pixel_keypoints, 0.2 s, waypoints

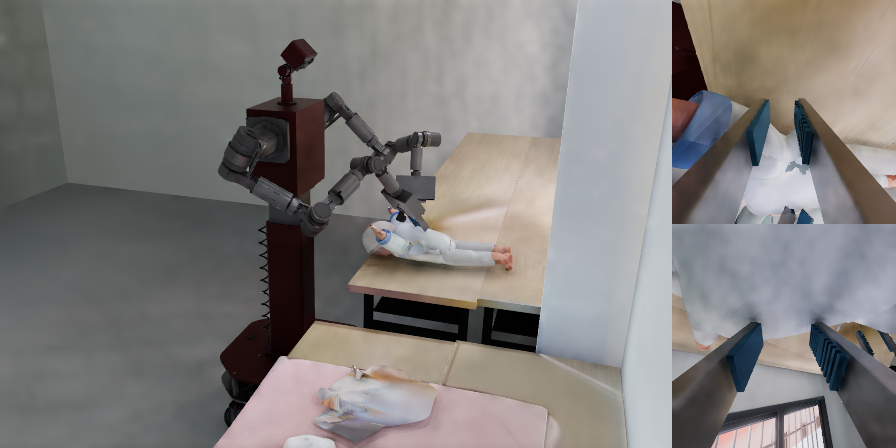R 287 1 2228, 54 63 56, -48 -31 82, 42. L 288 -13 2414, -3 100 8, 99 4 -12, 22. Base. Camera 888, 0 -94 -34

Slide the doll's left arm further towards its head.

R557433464579473466571466463 L591404493593454494585453493 B500500500
